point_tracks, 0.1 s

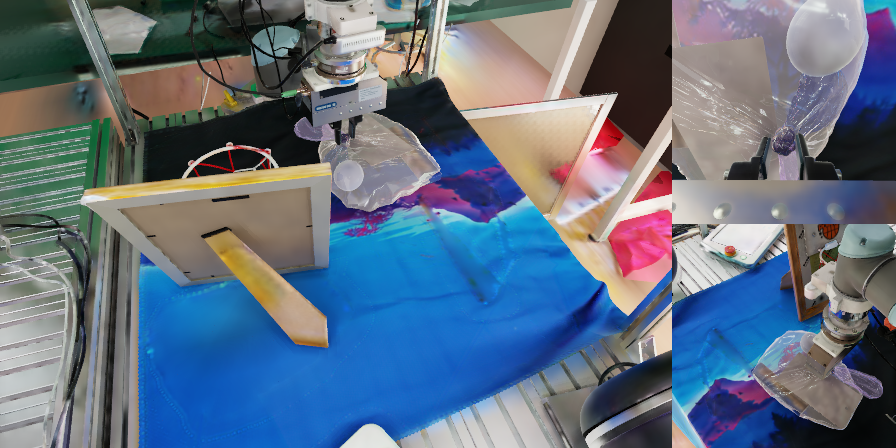R 16 -172 901, 2 67 75, -92 31 -25, 21. Camera 660, -2 -67 -75
0: (343.6, 82.6, 0.812)
1: (353.7, 134.4, 0.906)
2: (334.7, 139.9, 0.896)

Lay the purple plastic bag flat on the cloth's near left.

0: (381.2, 86.6, 0.836)
1: (380.6, 136.7, 0.931)
2: (374.8, 141.5, 0.921)
